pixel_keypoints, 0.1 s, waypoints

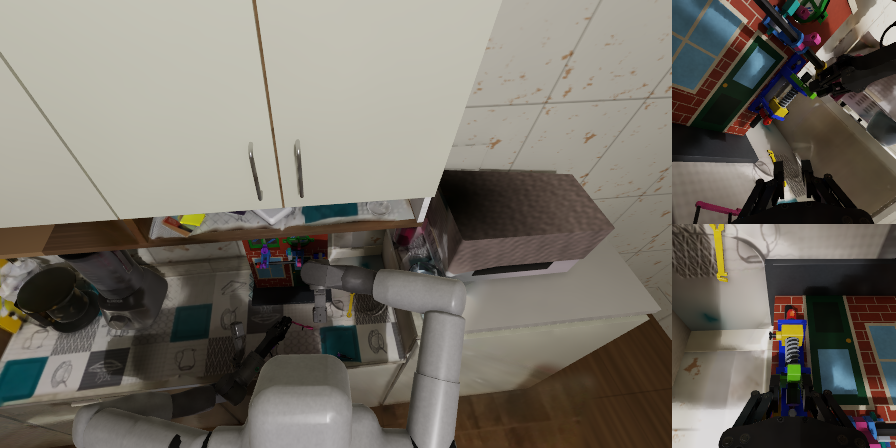R -51 175 1162, -4 17 99, -100 4 -5, 21. L -162 314 1134, 56 -66 51, 59 -12 -80, 18. Camera 1231, 2 -63 -77

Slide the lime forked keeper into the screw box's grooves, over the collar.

R484579484489579485480579486 L427689500453643504449642497
